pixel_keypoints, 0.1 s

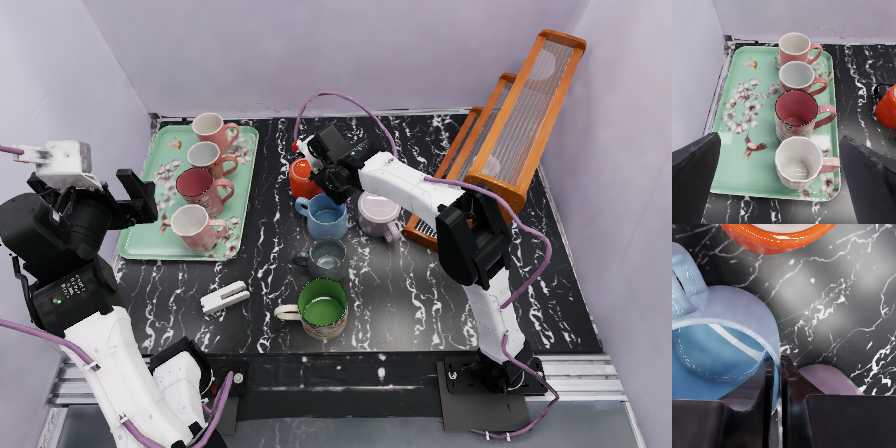R 2 -68 932, -25 6 97, 69 -69 22, 7. L -357 -63 635, -4 -77 63, 100 -4 1, 87. Camera 852, -1 -51 -86

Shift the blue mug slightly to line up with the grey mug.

R518431444500451451506442450 L261530500320441500252445500
